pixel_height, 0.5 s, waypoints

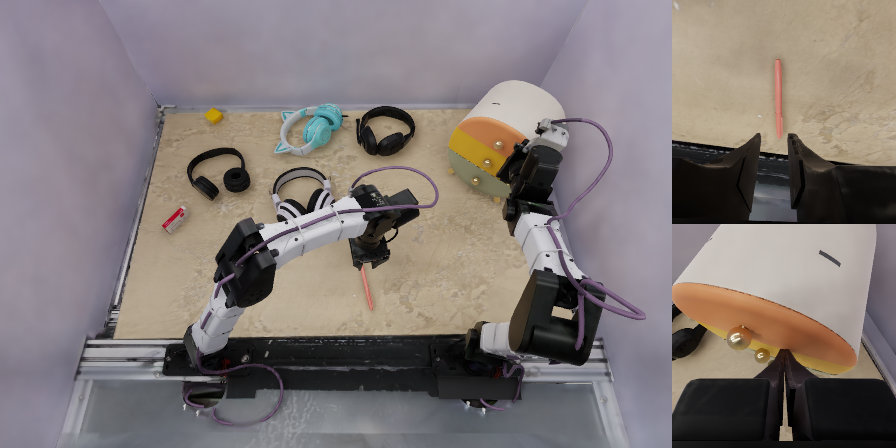R 407 788 574, 24 32 91, 93 18 -31, 0. L 66 892 355, -3 99 16, 98 0 18, 29. Camera 984, -1 89 46, 100 1 0

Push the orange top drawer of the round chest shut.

R513151213505497497500 L367263088500500501501
